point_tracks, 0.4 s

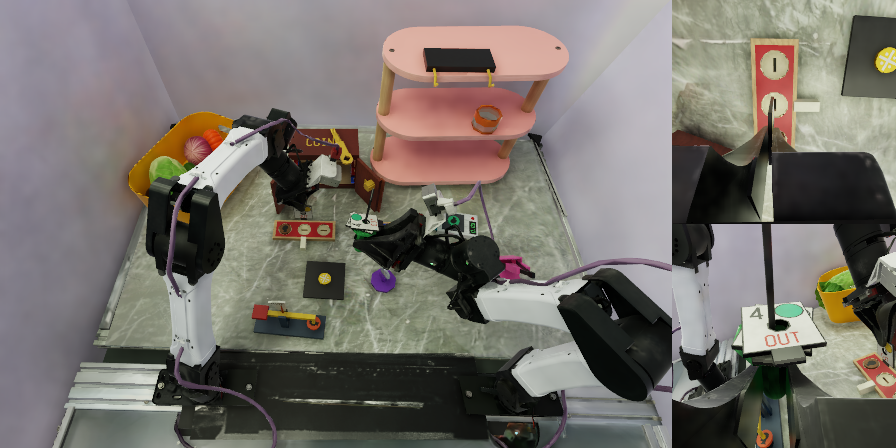R 47 27 701, -91 -40 -8, 19 -60 77, 18. L -78 -44 903, 53 48 70, -2 83 -56, 3. Camera 846, 1 -55 -83
0: (420.3, 264.2, 0.711)
1: (360.4, 245.1, 0.687)
2: (363.3, 232.1, 0.716)
10: (270.4, 176.4, 0.819)
11: (302.8, 209.2, 0.897)
12: (303.5, 201.5, 0.910)

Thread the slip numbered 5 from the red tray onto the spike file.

0: (420.3, 264.2, 0.711)
1: (361.1, 241.8, 0.694)
2: (362.7, 235.0, 0.709)
10: (247.1, 172.5, 0.714)
11: (291.3, 208.4, 0.783)
12: (292.5, 200.7, 0.795)
